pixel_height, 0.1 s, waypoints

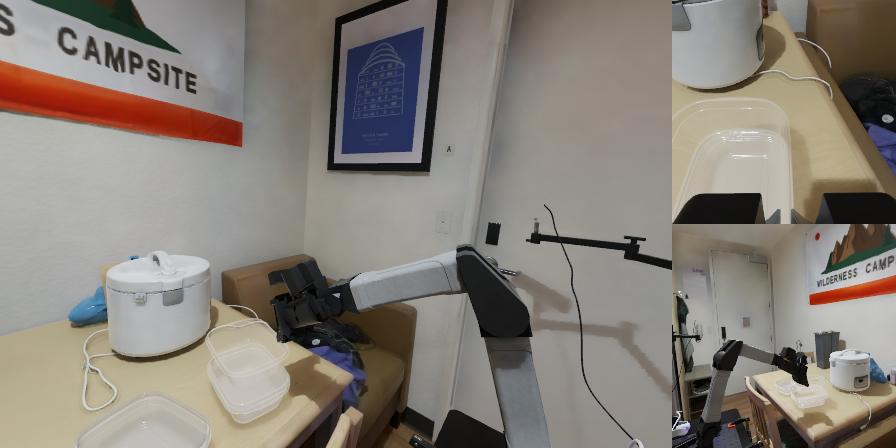R -105 375 604, -55 53 65, 76 0 65, 8. Camera 520, 1 14 99, 100 -7 0

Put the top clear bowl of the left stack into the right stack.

R282352107500499498492
